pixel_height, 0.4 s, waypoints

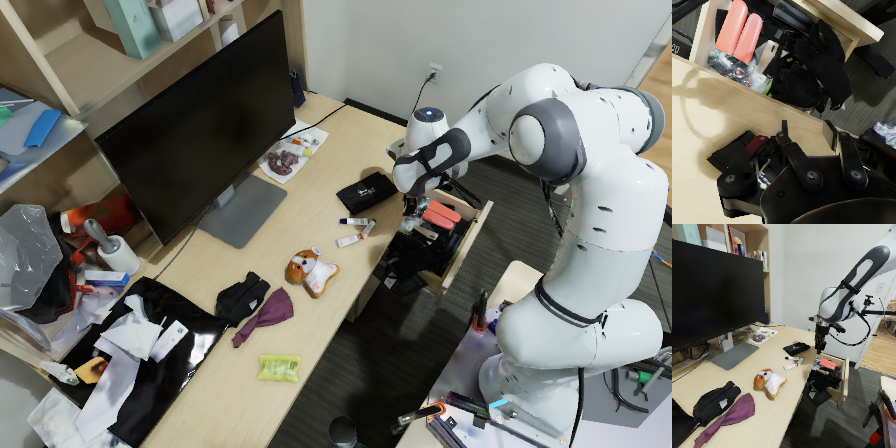R 206 1006 757, -1 100 -1, -8 -1 -100, 50. Camera 1056, 0 82 57, 100 0 0

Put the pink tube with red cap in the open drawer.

R356230050502452499501
